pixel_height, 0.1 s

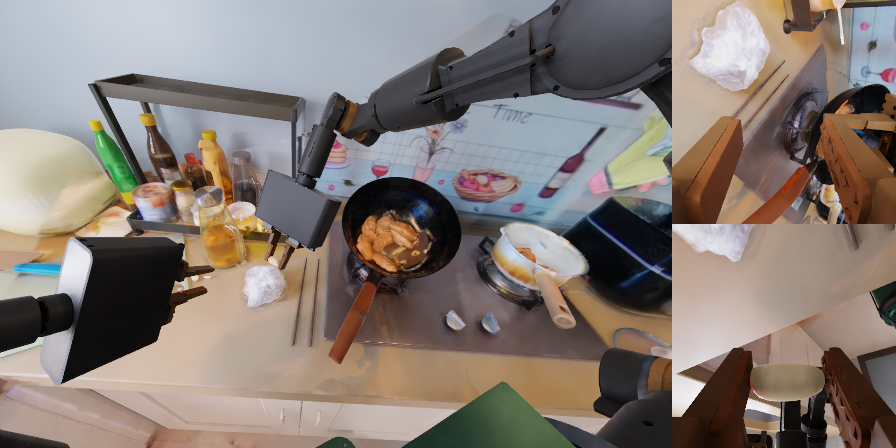R -71 339 284, -28 86 -43, 82 -2 -57, 26. L -174 325 216, 43 58 69, 25 -81 53, 29. Base. Head -24 42. Camera 513, 8 64 76, 99 -12 0

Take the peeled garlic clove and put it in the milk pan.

R300251183501503498495 L191277174483485498501 B500500500
